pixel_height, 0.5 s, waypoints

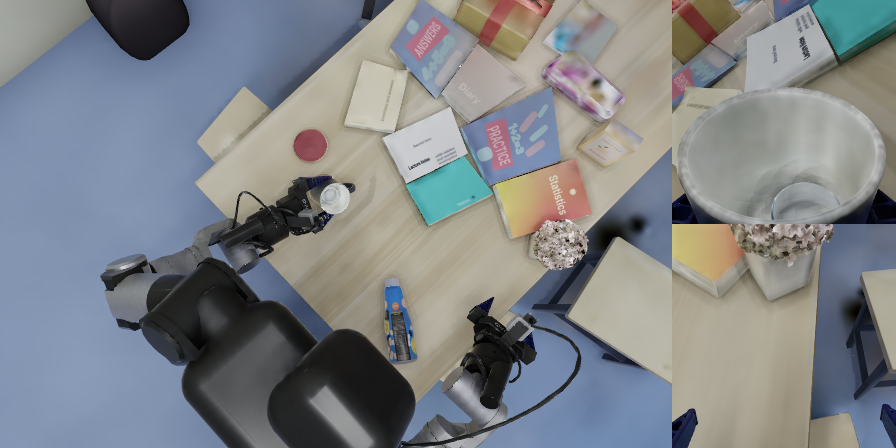R 406 1301 -25, 49 62 62, 78 0 -62, 103. L -8 1345 273, 83 27 48, 30 52 -80, 77. Camera 1423, 0 99 14, 100 0 0

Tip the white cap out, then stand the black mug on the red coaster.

L353180075526540568459
